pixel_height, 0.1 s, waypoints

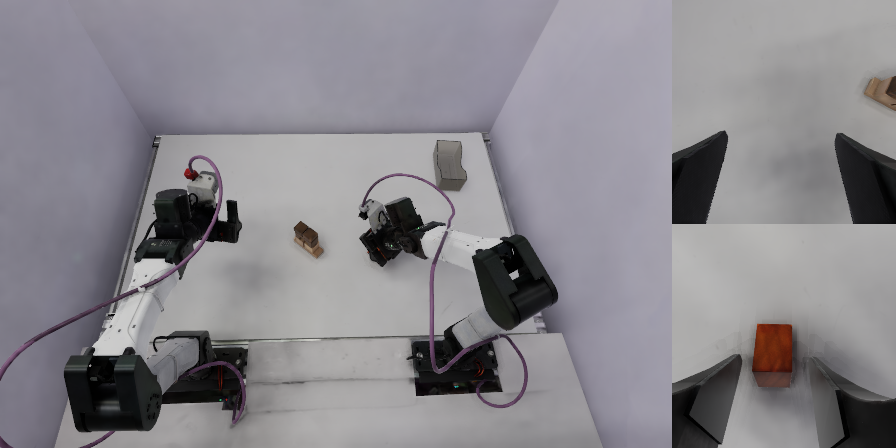R 145 921 461, -42 82 39, 67 0 74, 55. L -263 784 466, 22 57 79, 97 -8 -21, 91. Camera 952, 2 86 51, 100 -3 0

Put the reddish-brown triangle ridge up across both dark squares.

R378252023498500499501 L221221168500500500500
